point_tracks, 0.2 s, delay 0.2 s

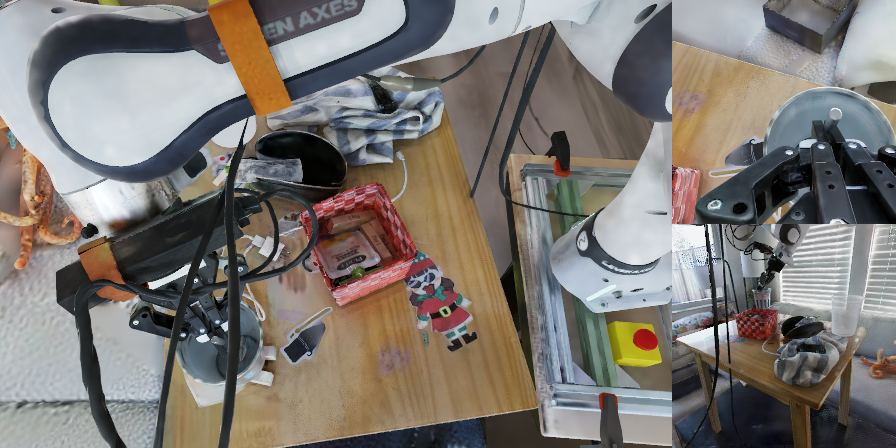R -124 128 492, 34 82 47, -88 45 -14, 5. Camera 649, 0 -45 -89
0: (166.4, 255.0, 0.436)
1: (233.6, 335.1, 0.494)
2: (212.5, 346.4, 0.490)

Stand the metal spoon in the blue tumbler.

0: (165.1, 257.5, 0.435)
1: (230.4, 339.3, 0.491)
2: (213.6, 348.2, 0.488)
